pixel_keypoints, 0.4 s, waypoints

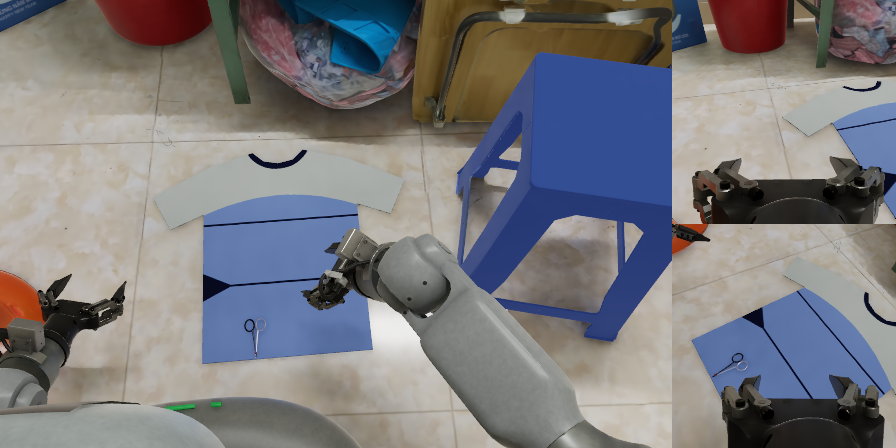R -33 80 1044, -46 5 89, 47 -83 30, 78. L -417 97 1098, 10 -49 86, 99 12 -4, 97. Camera 1167, 0 -44 -90

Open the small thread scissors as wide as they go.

R504558516466616510478542513
